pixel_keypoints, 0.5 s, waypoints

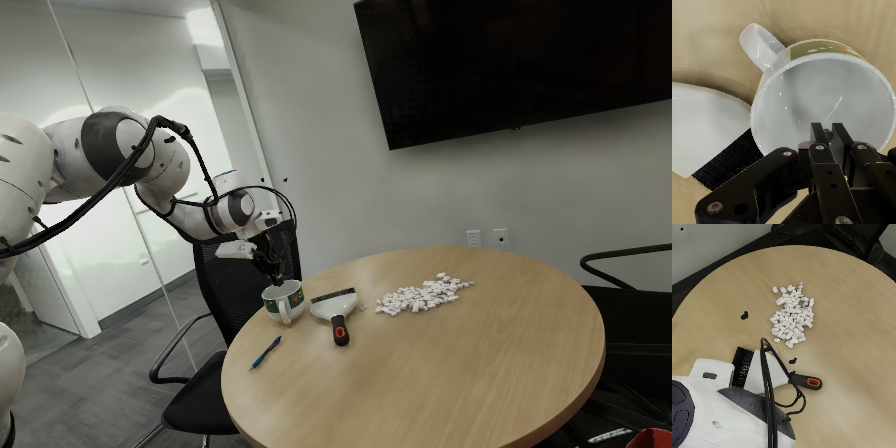R -171 167 1097, 34 86 37, -78 3 63, 11. Camera 514, -24 -94 -26

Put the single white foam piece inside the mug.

R429547511449598514443597508
